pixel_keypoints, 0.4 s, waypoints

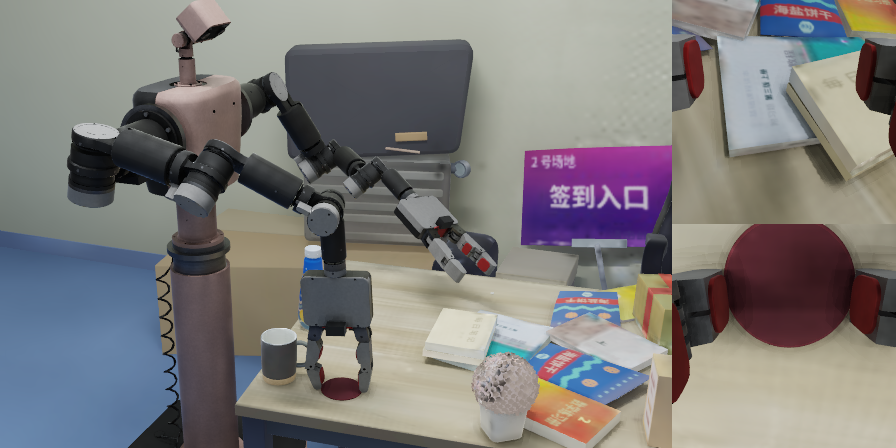R 16 350 1719, 6 94 33, -97 -1 23, 81. L 352 121 1980, 55 68 -49, -74 13 -66, 106. Camera 931, 0 -94 -34

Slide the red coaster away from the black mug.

R504662502527742494489730507 L609523500
